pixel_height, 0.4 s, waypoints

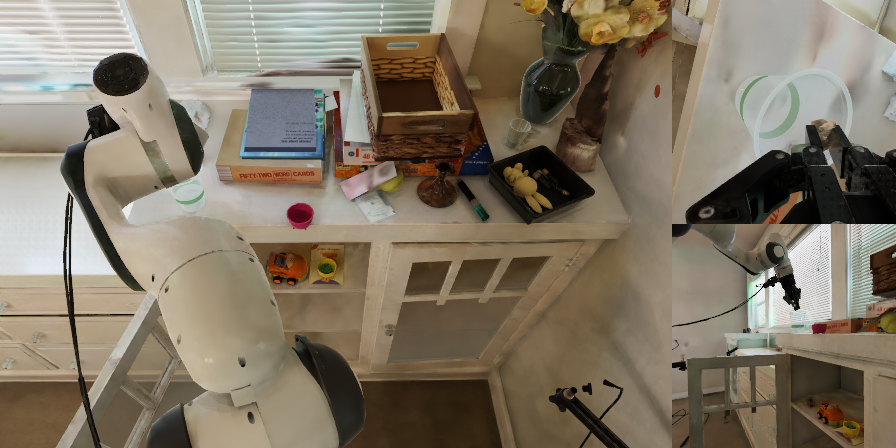R -330 620 640, -16 88 44, -30 -47 83, 14. Camera 1143, 0 79 61, 100 0 0

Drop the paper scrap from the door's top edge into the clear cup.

R175162524500500500486
